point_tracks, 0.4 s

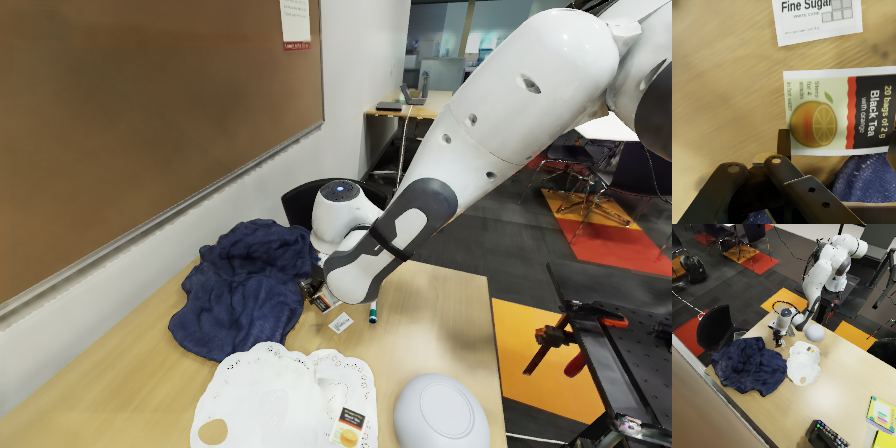R -37 182 720, -12 70 70, -81 33 -48, 64. Camera 604, -1 -84 -55
0: (326.5, 266.7, 0.635)
1: (335.0, 287.1, 0.740)
2: (307.9, 301.7, 0.700)

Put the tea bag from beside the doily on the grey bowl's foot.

0: (341.9, 275.7, 0.595)
1: (343.1, 300.6, 0.688)
2: (328.6, 309.4, 0.666)
